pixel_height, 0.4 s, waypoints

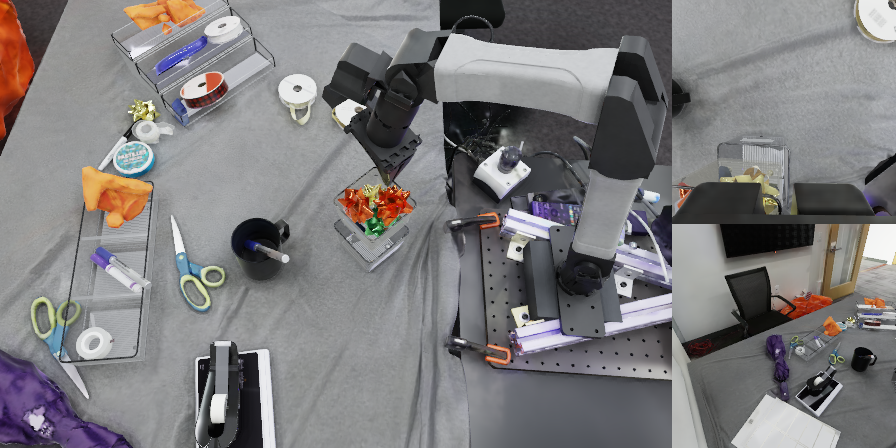R 91 717 442, -16 98 8, 76 7 65, 1. Camera 886, 1 89 45, 100 -1 0

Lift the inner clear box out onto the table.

R387175181499500505499
